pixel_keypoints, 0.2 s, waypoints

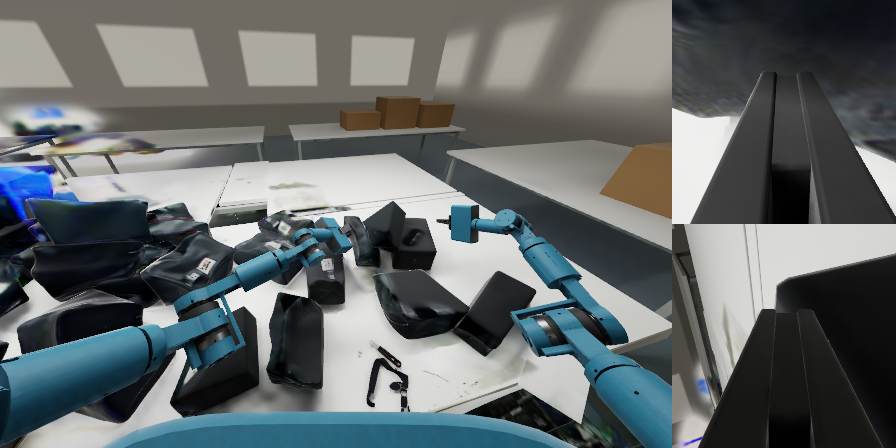R 454 -14 942, -39 -10 91, 7 99 14, 0. L 49 45 897, 51 3 86, 53 78 -34, 0. Base. Camera 669, 0 -83 -56

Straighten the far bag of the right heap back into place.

R628502506602494505603501505 L497517500513519500510513500 B500500500
